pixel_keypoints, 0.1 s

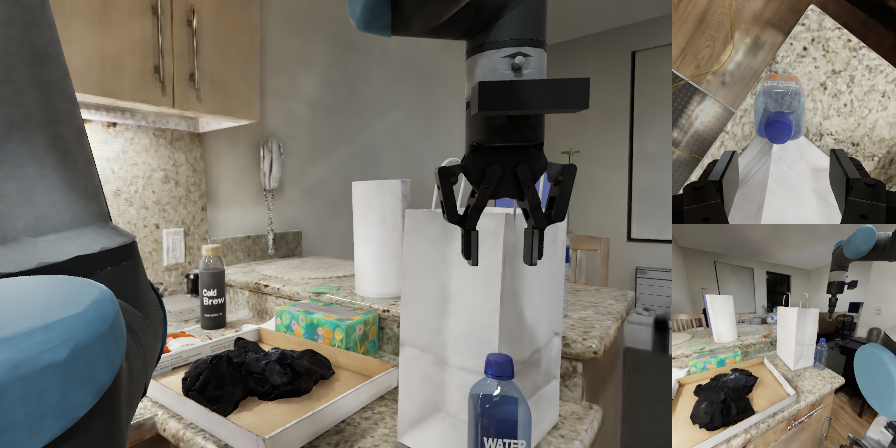R 173 27 449, 2 100 10, -100 1 8, 50. Camera 361, -1 -100 -7

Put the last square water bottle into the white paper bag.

R668448513703618506630616518
